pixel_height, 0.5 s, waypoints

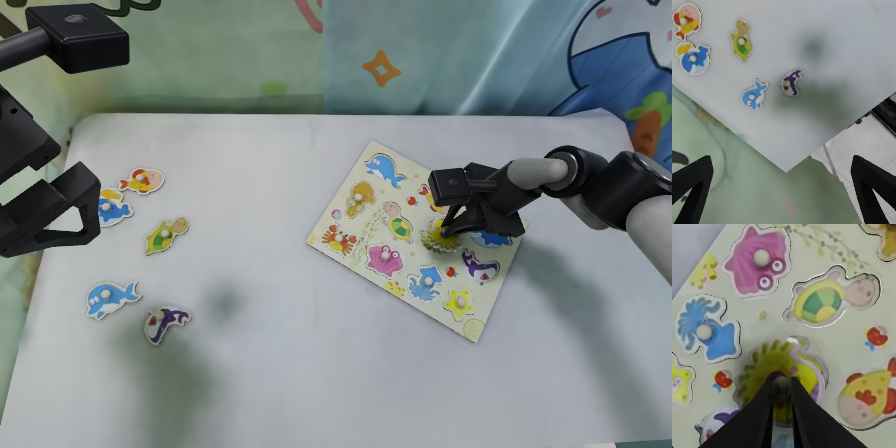R 205 552 222, -42 89 -14, -14 9 99, 11. L -203 291 137, 3 100 -1, 75 -3 -66, 89. Camera 607, 6 93 38, 100 -6 0

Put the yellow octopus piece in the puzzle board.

R461233044499495498489
